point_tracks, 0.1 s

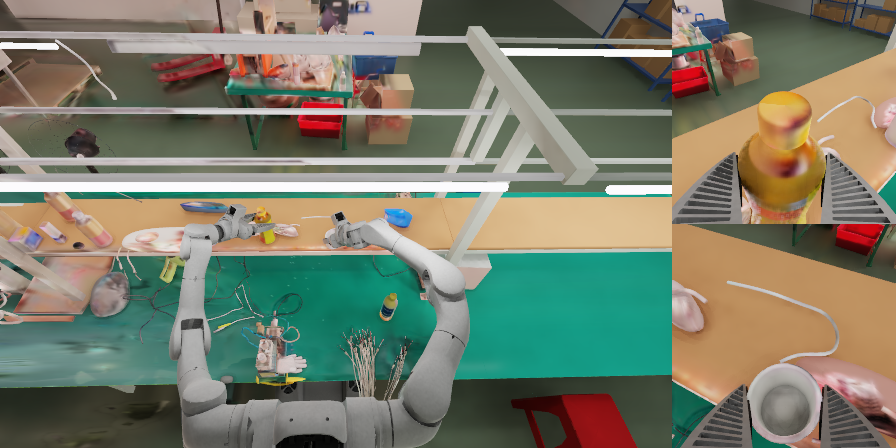R -15 59 1329, -28 8 96, 90 -34 29, 71. L -298 -15 1277, 48 -18 86, 81 46 -36, 81. Camera 1576, 2 -62 -79
0: (340.6, 236.6, 1.215)
1: (323.0, 241.3, 1.316)
2: (341.7, 234.0, 1.343)
10: (243.5, 225.7, 1.174)
11: (273.7, 226.1, 1.259)
12: (256.1, 215.1, 1.295)

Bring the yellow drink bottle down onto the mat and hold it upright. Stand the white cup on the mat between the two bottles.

0: (341.0, 236.8, 1.217)
1: (324.7, 241.2, 1.320)
2: (341.0, 234.9, 1.343)
10: (243.5, 225.7, 1.174)
11: (272.5, 225.3, 1.261)
12: (257.2, 215.7, 1.293)
